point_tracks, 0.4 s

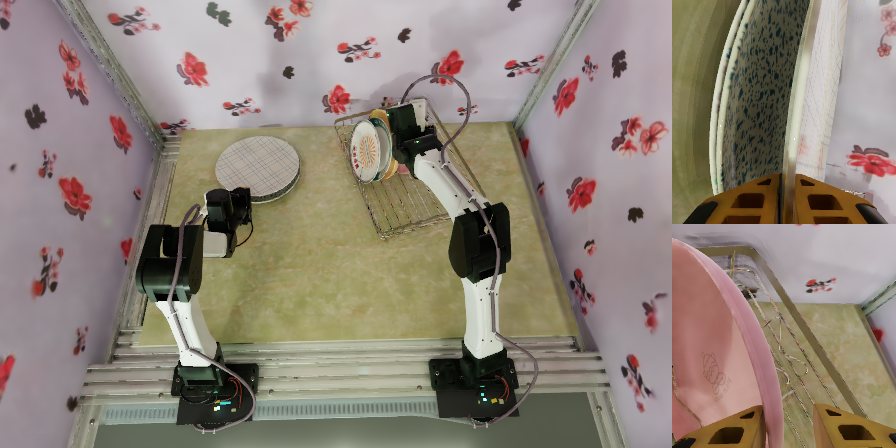R 233 -235 1022, 43 -38 82, 89 0 -46, 22. L -256 -87 1109, 14 -57 81, 5 -81 -58, 4. Camera 982, -2 -47 -88
0: (411.9, 145.0, 0.924)
1: (416.2, 136.3, 1.032)
2: (431.8, 134.6, 1.012)
10: (232.0, 216.9, 1.013)
11: (246.7, 190.1, 1.102)
12: (247.4, 197.1, 1.116)

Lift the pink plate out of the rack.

0: (411.6, 144.1, 0.935)
1: (415.1, 135.5, 1.043)
2: (430.8, 133.4, 1.024)
10: (232.3, 218.6, 1.015)
11: (246.9, 192.3, 1.106)
12: (247.5, 198.2, 1.117)
